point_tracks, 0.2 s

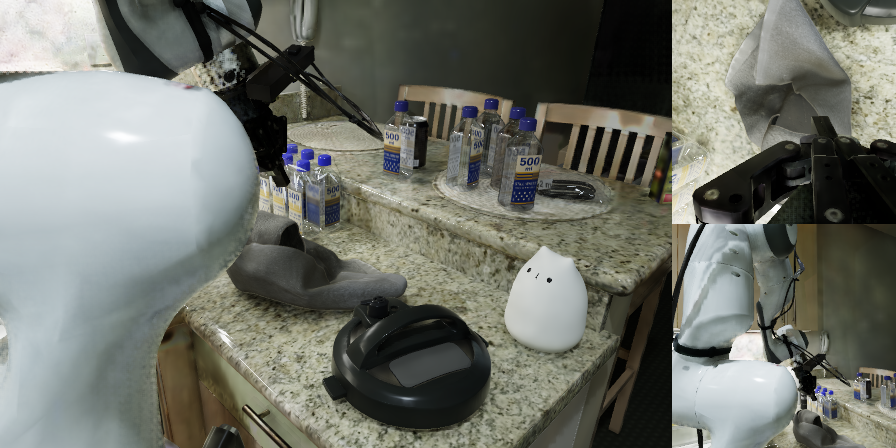R -87 -71 782, 35 78 51, -39 62 -68, 0. Camera 501, 0 -91 -41
0: (246.9, 110.6, 0.721)
1: (283.8, 175.3, 0.789)
2: (277.8, 182.6, 0.775)

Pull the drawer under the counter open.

0: (211.7, 129.7, 0.654)
1: (257.6, 199.2, 0.718)
2: (255.8, 205.8, 0.701)
